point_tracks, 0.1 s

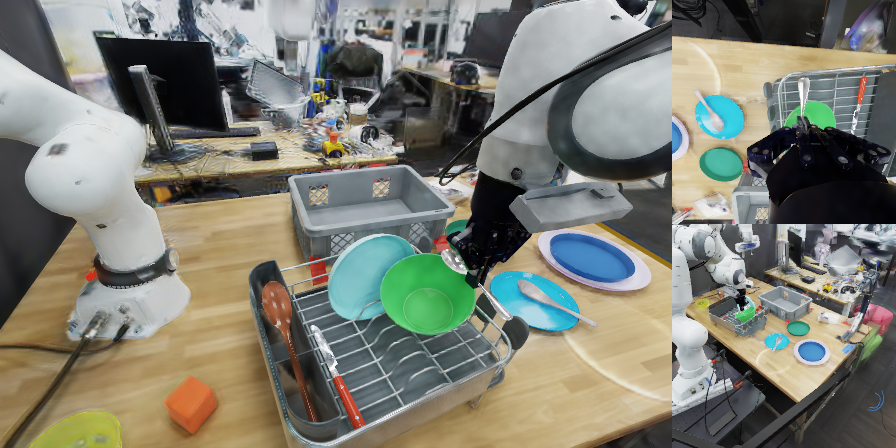R 212 82 492, -4 86 51, -94 13 -30, 5. Camera 545, 2 -83 -56
0: (500.1, 207.9, 0.431)
1: (483.0, 276.7, 0.496)
2: (469.4, 279.7, 0.488)

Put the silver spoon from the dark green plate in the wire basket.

0: (471.8, 213.8, 0.417)
1: (454.1, 282.8, 0.483)
2: (442.5, 285.2, 0.477)
